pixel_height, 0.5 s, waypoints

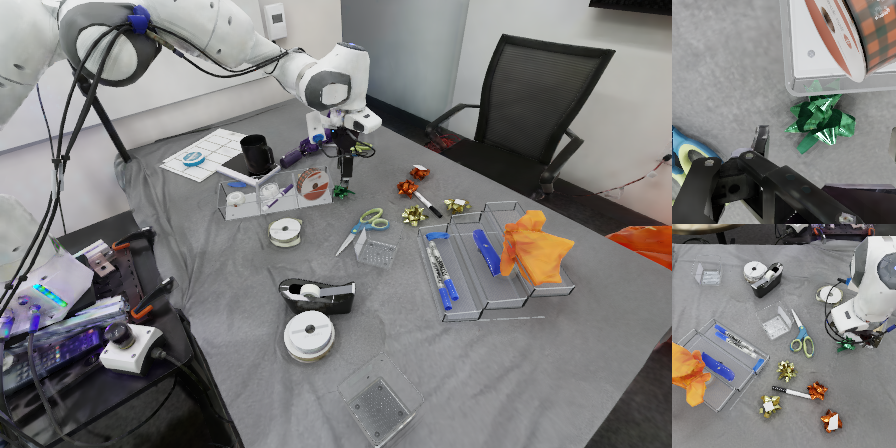R -14 546 802, -11 99 -2, -9 1 100, 88. Camera 617, -4 67 74, 100 6 0

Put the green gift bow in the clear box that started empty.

R344194011500500500500
